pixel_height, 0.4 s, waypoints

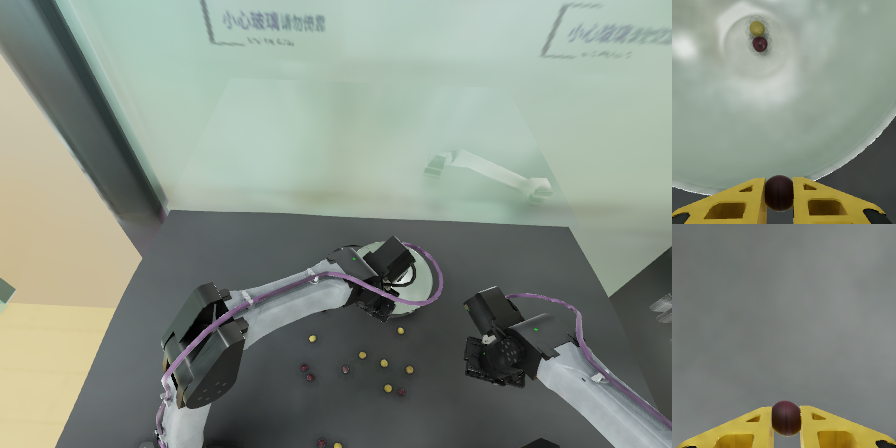R 305 722 242, 9 98 18, 95 -3 -30, 7. L 102 699 379, 26 91 33, 79 -1 -62, 7. Camera 826, 1 76 65, 100 -2 0

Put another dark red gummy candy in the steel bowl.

R483366119501497504495 L393282047507503494495
